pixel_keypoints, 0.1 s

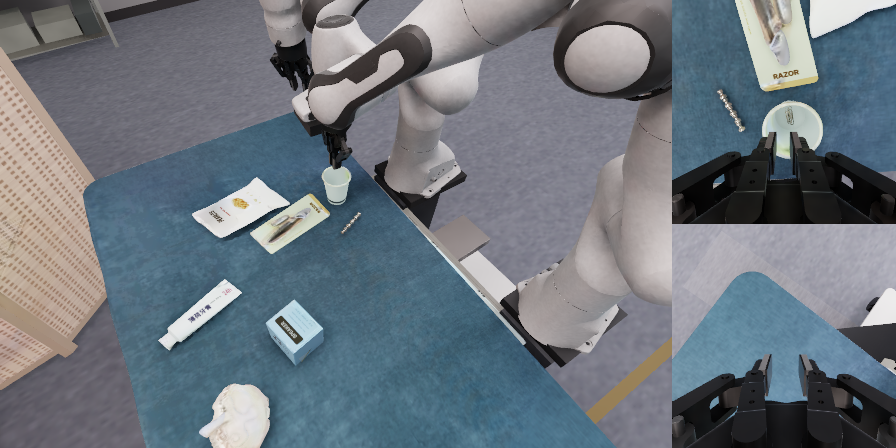R -98 -379 1032, 9 43 90, 93 29 -23, 26. L -2 -158 930, 0 61 79, -44 -71 55, 14. Camera 795, 0 -61 -79

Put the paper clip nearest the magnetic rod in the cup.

L499342478493389493506418468
